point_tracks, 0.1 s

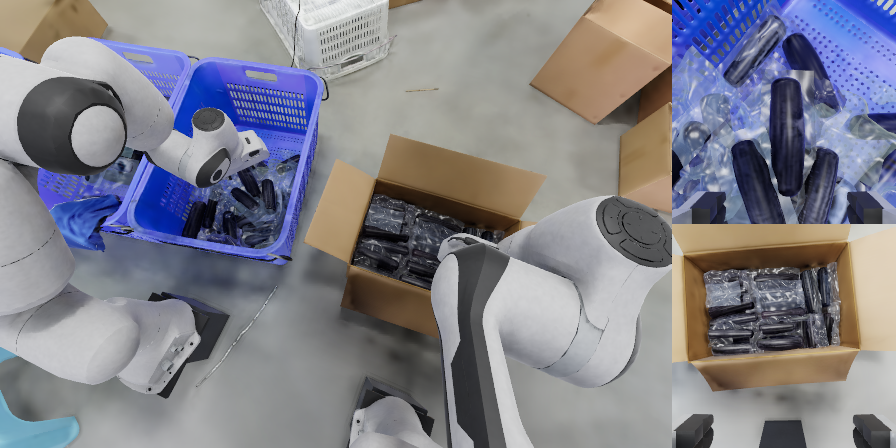R 263 93 533, 1 31 95, 92 37 -13, 78. L -295 -164 955, -4 25 97, 88 -45 15, 69. Camera 1036, 0 -33 -94
0: (527.7, 264.3, 0.419)
1: (459.8, 266.4, 0.539)
2: (515.3, 288.3, 0.527)
10: (229.9, 153.2, 0.839)
11: (254.3, 165.3, 0.962)
12: (227.9, 177.4, 0.948)

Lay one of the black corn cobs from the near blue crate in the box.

10: (231.1, 153.4, 0.844)
11: (255.3, 165.2, 0.967)
12: (228.7, 177.5, 0.953)
